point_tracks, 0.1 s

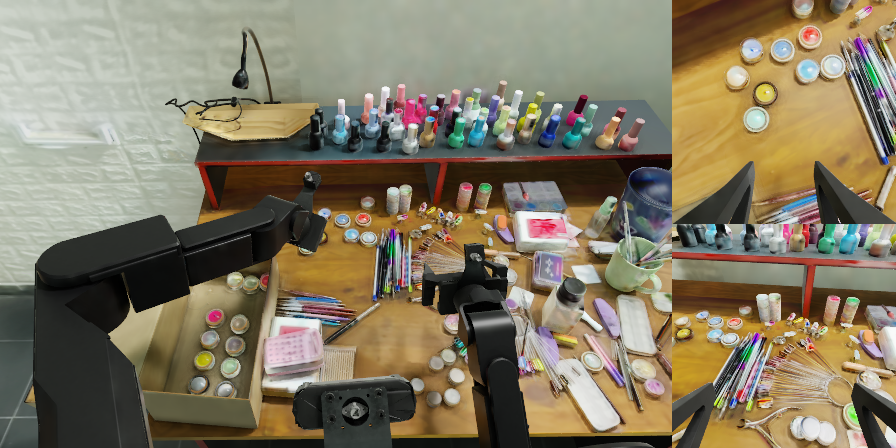R 216 78 855, -8 -49 87, 99 -10 4, 99. L -53 21 946, 25 20 95, 91 30 -30, 43. Camera 855, -2 -66 -75
0: (476.3, 309.3, 0.751)
1: (421.7, 269.9, 0.852)
2: (485.7, 263.3, 0.857)
10: (289.6, 222.3, 0.832)
11: (323.6, 238.9, 0.937)
12: (296.1, 229.5, 0.955)

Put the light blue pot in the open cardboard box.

0: (476.3, 309.3, 0.751)
1: (421.8, 269.9, 0.852)
2: (485.5, 263.3, 0.857)
10: (299.6, 218.7, 0.860)
11: (333.3, 233.6, 0.964)
12: (306.5, 223.9, 0.984)
